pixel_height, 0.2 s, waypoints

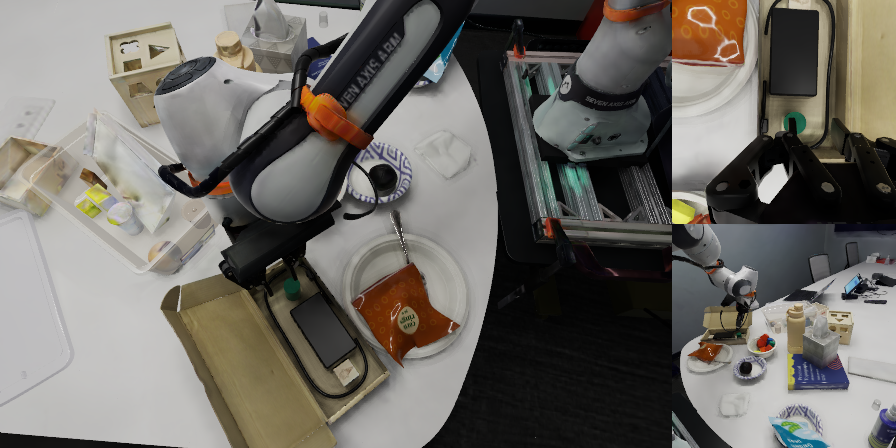R -91 582 194, 17 94 -31, -81 -4 -58, 42. Camera 666, 0 89 46, 100 0 0

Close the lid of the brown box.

R283272109503500497501
